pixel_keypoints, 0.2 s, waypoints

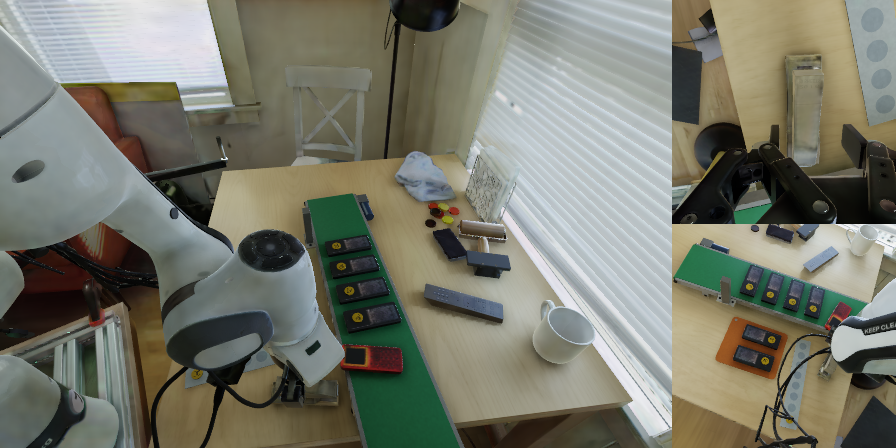R -62 279 589, 3 74 67, 4 -67 74, 60. Camera 679, -2 -74 -68

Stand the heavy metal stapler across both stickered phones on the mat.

R455684508460764511465702504
